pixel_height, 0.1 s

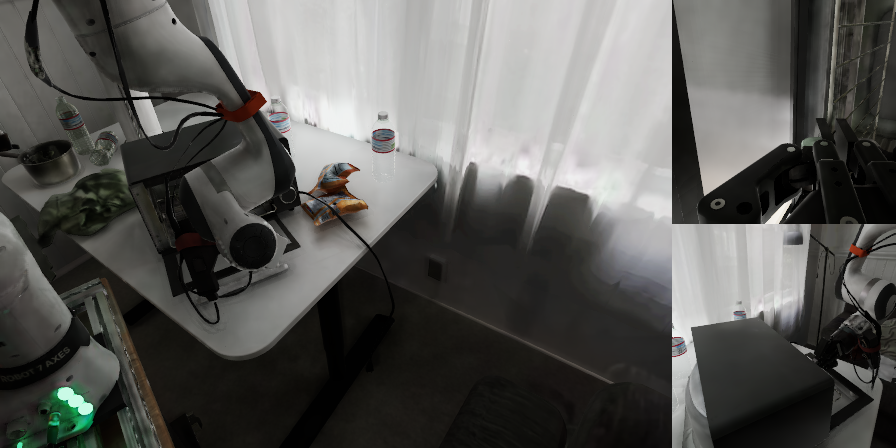R -282 567 699, -40 51 76, -24 -86 45, 10. Camera 653, -5 63 77, 100 7 0

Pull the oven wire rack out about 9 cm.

R225228087500499500490
